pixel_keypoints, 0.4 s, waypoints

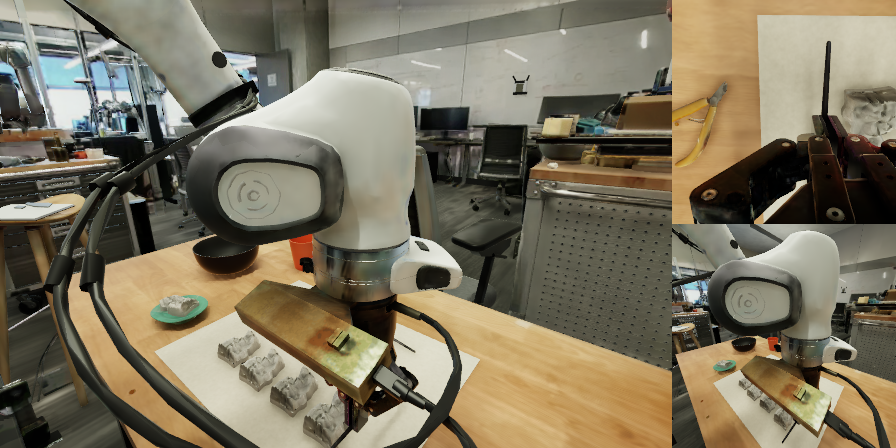R 23 212 372, 1 95 32, -76 -20 62, 4. Camera 387, -2 -95 -31

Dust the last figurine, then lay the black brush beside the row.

R527651502533796503519781496
